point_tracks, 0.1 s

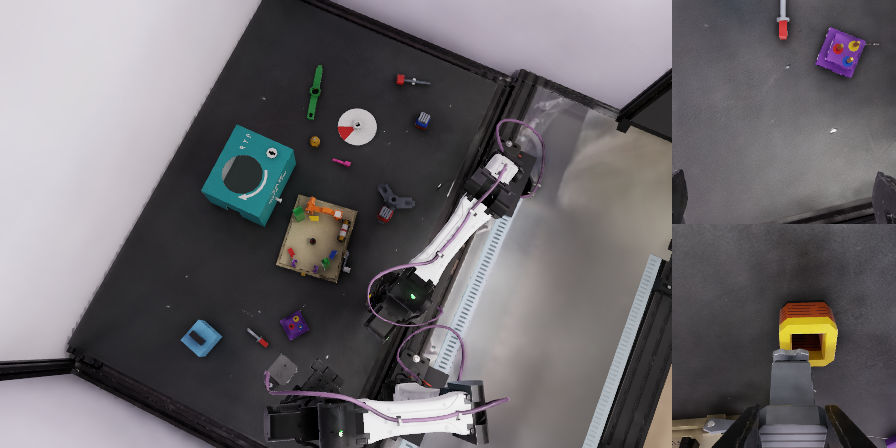R 100 170 1280, -21 12 97, -40 89 -20, 25. L -70 323 1082, -29 -4 96, 65 -74 17, 80. Camera 1369, 0 -22 -98
0: (395.0, 296.8, 1.163)
1: (382.4, 287.5, 1.284)
2: (375.1, 305.0, 1.275)
10: (316.3, 408.4, 0.968)
11: (317.4, 366.9, 1.091)
12: (284.2, 406.7, 1.074)

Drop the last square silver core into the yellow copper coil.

0: (394.9, 300.0, 1.163)
1: (378.4, 295.8, 1.280)
2: (375.3, 303.7, 1.276)
10: (316.2, 408.5, 0.968)
11: (317.5, 366.9, 1.091)
12: (284.1, 406.8, 1.074)
